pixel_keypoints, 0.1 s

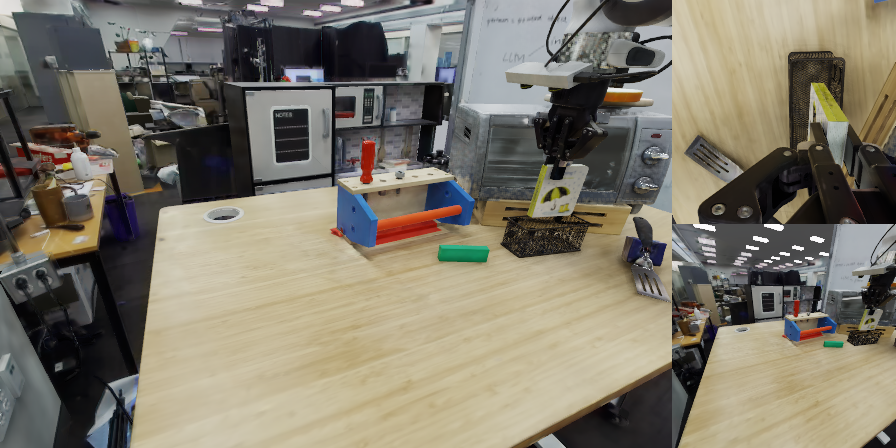R 396 -97 605, -2 89 45, -19 -45 87, 14. Camera 336, 2 -90 -44

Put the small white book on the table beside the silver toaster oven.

R746320447726431462717426444
